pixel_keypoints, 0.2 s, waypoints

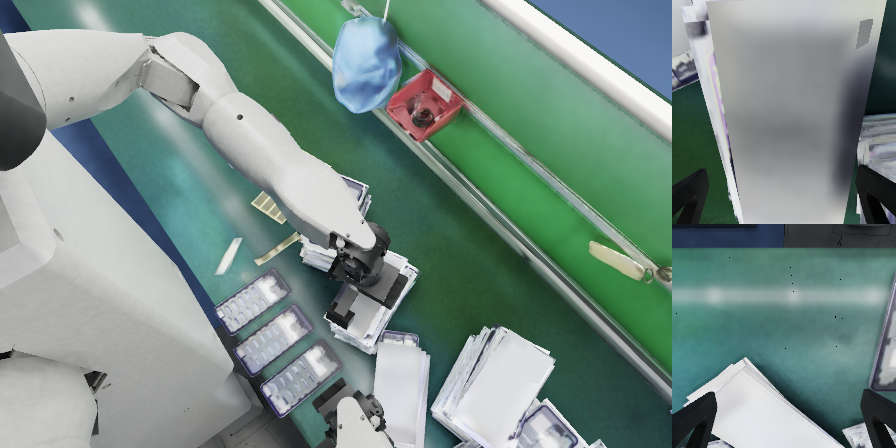R 27 356 772, 0 43 90, -62 -71 34, 89. L 62 121 846, 10 41 91, -85 -44 29, 89. Camera 940, 0 -43 -90

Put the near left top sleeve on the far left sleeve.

R518795500536840499496757501 L527564514505573513556612513
